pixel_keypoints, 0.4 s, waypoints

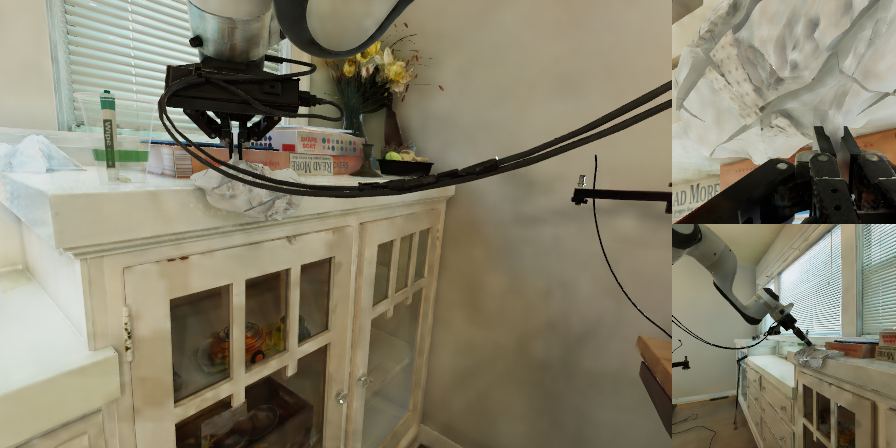R -154 -114 539, -20 56 80, -97 -1 -24, 9. Camera 63, 6 -98 -20

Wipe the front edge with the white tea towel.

R420175527424298517412297521
